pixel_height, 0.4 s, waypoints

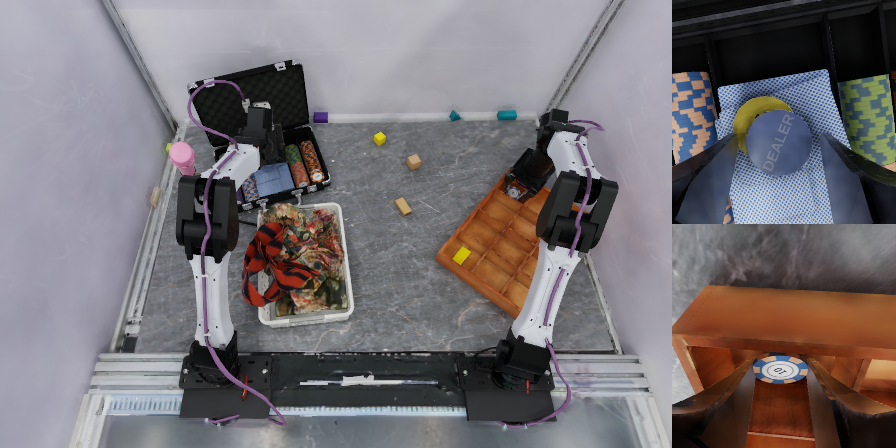R 464 935 622, 5 98 19, 74 9 -66, 38. L -215 897 725, -10 72 69, 99 1 14, 61. Camera 960, -2 87 49, 100 2 0

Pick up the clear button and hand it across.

R515191025500500500489 L267157063500500500500
